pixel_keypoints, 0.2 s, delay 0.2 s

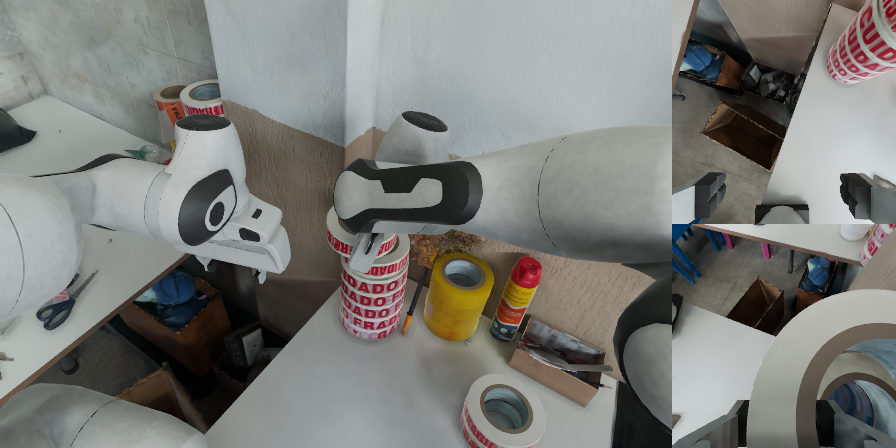R 46 41 813, -29 67 68, 24 -64 73, 35. L -175 81 751, -1 76 65, 96 19 -20, 78. Camera 873, 0 -75 -66

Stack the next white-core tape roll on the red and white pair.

R601502422573586431570573402
